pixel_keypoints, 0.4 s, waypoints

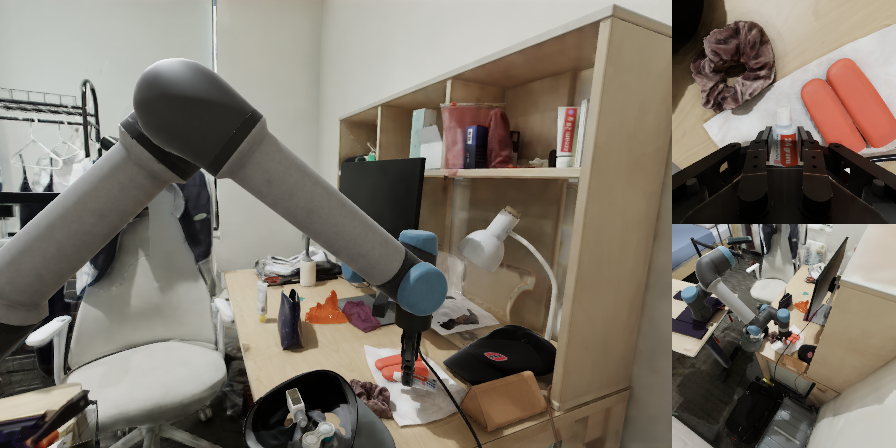R 155 316 695, -4 99 14, 31 -12 94, 27. Camera 451, 3 -99 -14

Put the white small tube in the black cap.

R578615493574700512575693476
